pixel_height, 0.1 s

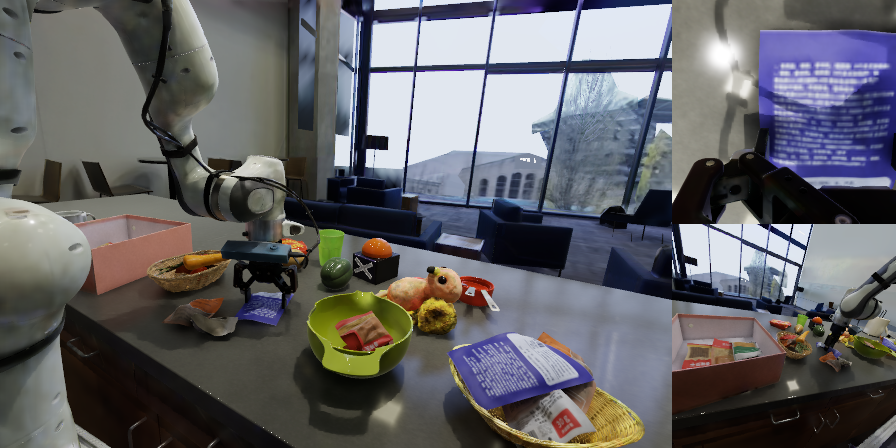R -150 375 706, 0 100 0, -99 0 12, 85. Camera 382, 1 23 97, 100 -4 0

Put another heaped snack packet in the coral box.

R266306006500500500499
